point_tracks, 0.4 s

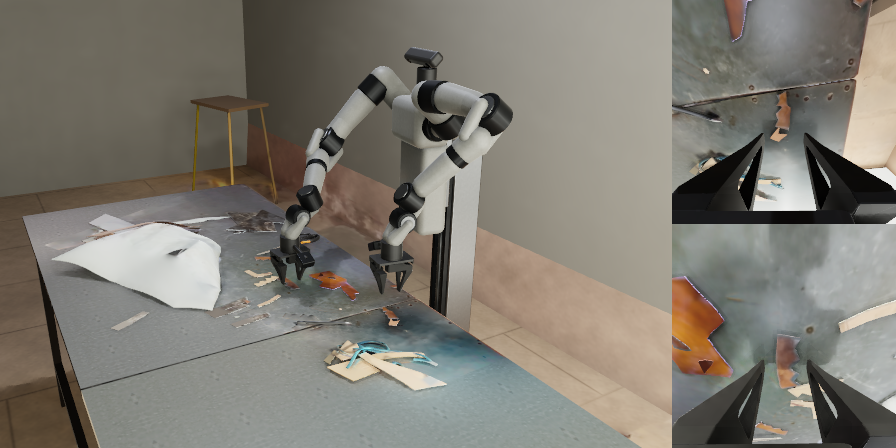R -132 159 1910, 0 94 35, -85 19 -50, 51. L 144 171 1727, 0 94 34, 94 -12 33, 47. Camera 829, 0 -94 -34
0: (289.8, 240.1, 1.869)
1: (301.6, 275.5, 1.928)
2: (280.1, 281.1, 1.892)
10: (391.8, 246.3, 1.687)
11: (401.8, 286.7, 1.738)
12: (378.7, 290.4, 1.716)

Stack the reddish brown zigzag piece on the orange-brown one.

0: (287.7, 242.2, 1.873)
1: (299.9, 277.7, 1.931)
2: (278.0, 283.2, 1.895)
10: (391.7, 246.2, 1.687)
11: (401.7, 286.6, 1.738)
12: (378.6, 290.4, 1.716)
